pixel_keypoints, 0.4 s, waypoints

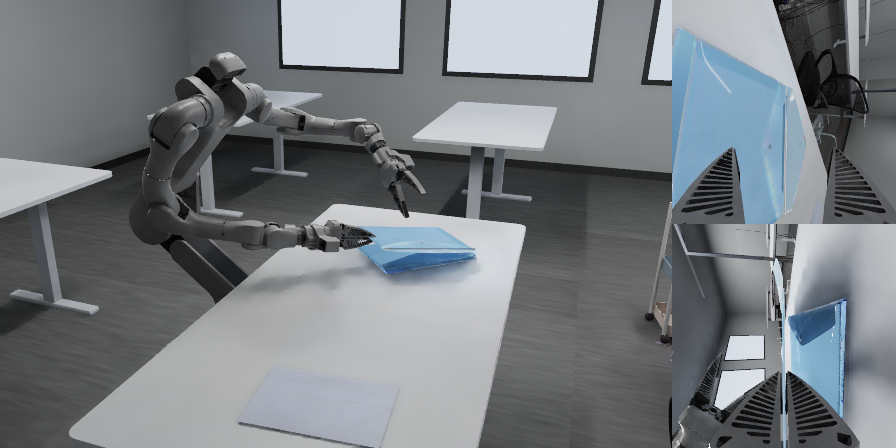R 116 44 2058, 93 2 38, -14 95 29, 5. L 267 -69 2127, 44 78 -44, 32 -59 -74, 118. Camera 838, 0 -94 -34

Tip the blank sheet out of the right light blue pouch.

R502520505536518505535524504 L562430504587448502569488505
